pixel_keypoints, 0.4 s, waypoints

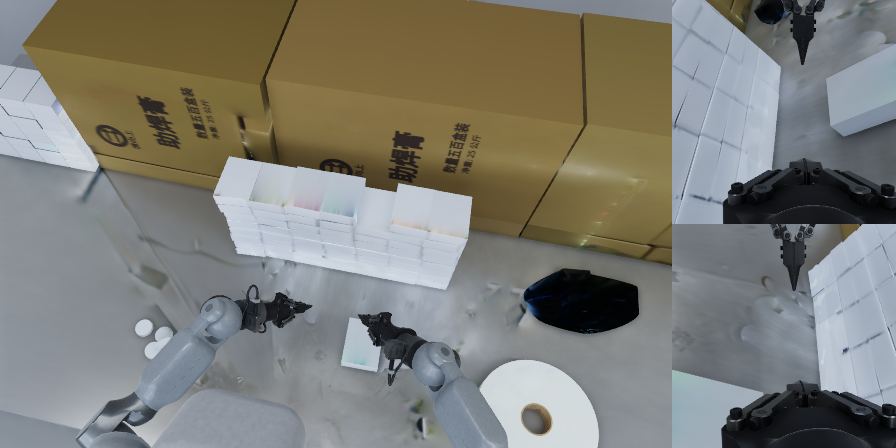R 67 253 1427, -52 -20 83, 14 -98 -15, 2. L -74 230 1449, 74 0 67, -13 98 14, 2. Camera 1511, -1 -52 -86

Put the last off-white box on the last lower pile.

R579710522550693521552678521 L468677515499678516501661516
